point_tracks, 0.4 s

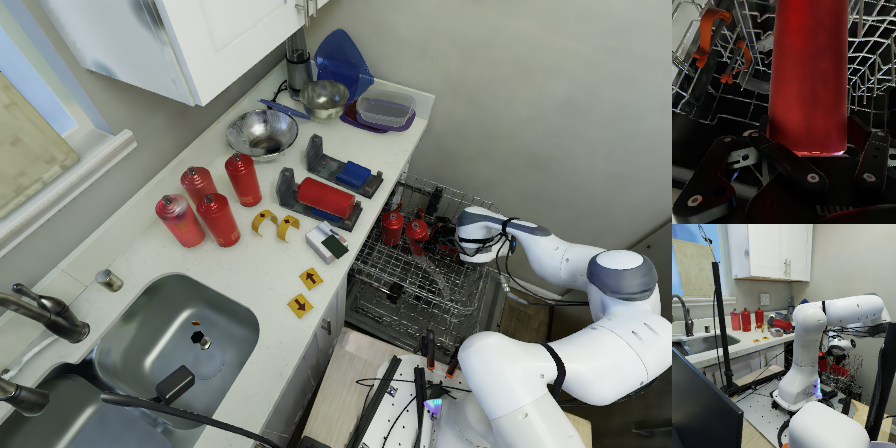R 328 34 1286, -64 -8 77, -45 84 -29, 80. Camera 878, 0 -56 -83
0: (448.3, 236.1, 1.195)
1: (425.3, 221.9, 1.301)
2: (415.5, 244.0, 1.272)

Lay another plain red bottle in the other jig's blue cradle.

0: (459.6, 219.1, 1.090)
1: (432.1, 208.1, 1.193)
2: (424.1, 226.8, 1.168)
